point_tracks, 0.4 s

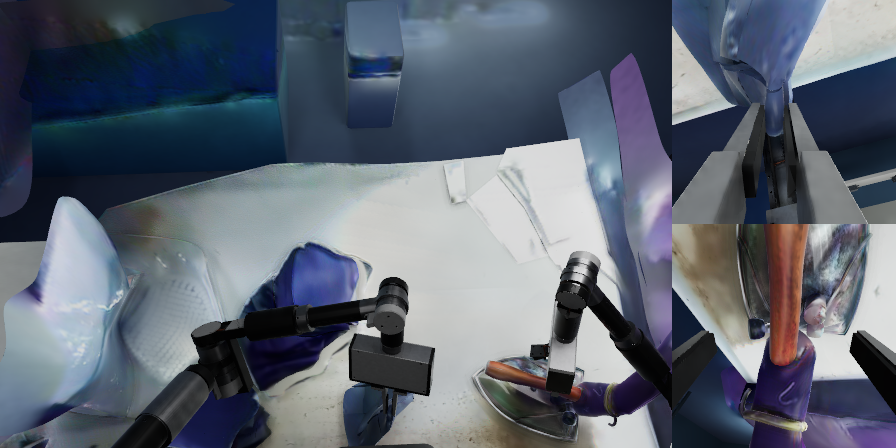R 452 306 1148, 20 64 74, 30 -76 57, 76. L 107 364 1110, 3 85 52, 96 13 -26, 9. Camera 1337, -1 -44 -90
0: (562.4, 345.8, 1.059)
1: (555.0, 395.5, 1.121)
2: (558.5, 352.6, 1.176)
10: (391.2, 364.3, 1.047)
11: (397.0, 409.7, 1.106)
12: (382.7, 406.6, 1.113)

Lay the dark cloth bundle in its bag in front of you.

0: (562.5, 345.8, 1.059)
1: (555.0, 395.6, 1.121)
2: (558.5, 352.7, 1.176)
10: (392.8, 368.7, 1.057)
11: (398.6, 412.8, 1.116)
12: (388.8, 410.8, 1.122)
